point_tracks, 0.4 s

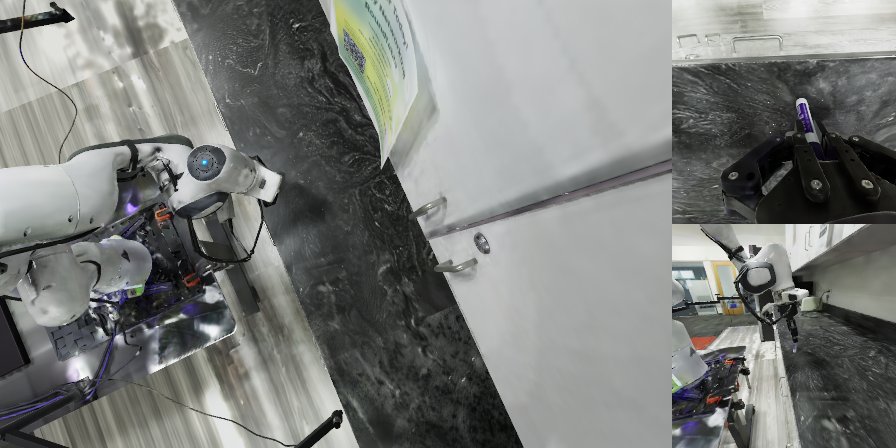R -166 -102 1072, 20 3 98, -35 -93 10, 17. Camera 1125, 0 -10 -99
0: (254.6, 179.0, 0.954)
1: (275.2, 191.9, 1.070)
2: (270.5, 178.8, 1.074)

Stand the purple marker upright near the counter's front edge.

0: (254.7, 178.9, 0.956)
1: (274.7, 188.4, 1.072)
2: (272.1, 181.4, 1.074)
